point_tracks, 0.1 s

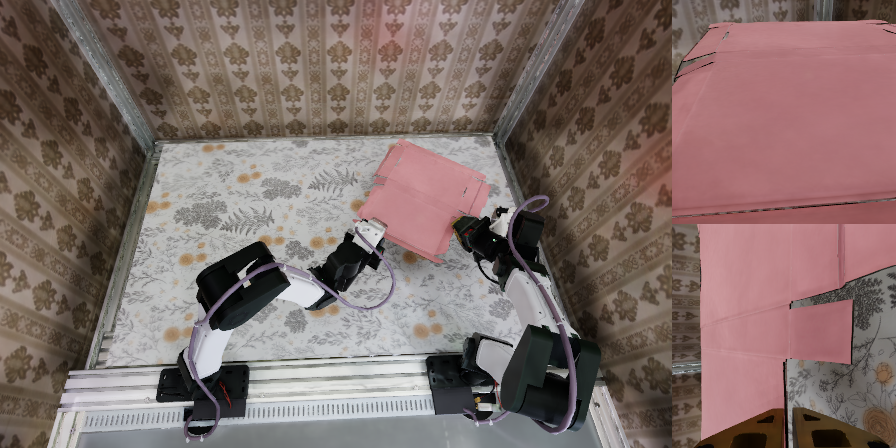R 294 4 922, -46 -40 79, 42 68 60, 1. L 108 14 940, 56 -61 56, 82 50 -27, 0. Camera 935, 1 -52 -86
0: (494.4, 247.6, 0.827)
1: (454.6, 222.4, 0.916)
2: (456.6, 228.4, 0.928)
10: (353.5, 261.6, 0.873)
11: (382.6, 231.6, 0.937)
12: (375.8, 227.6, 0.943)

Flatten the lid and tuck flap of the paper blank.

0: (489.8, 249.2, 0.843)
1: (452.5, 223.7, 0.933)
2: (454.5, 229.1, 0.945)
10: (352.0, 266.0, 0.901)
11: (380.0, 238.7, 0.971)
12: (373.5, 234.7, 0.976)
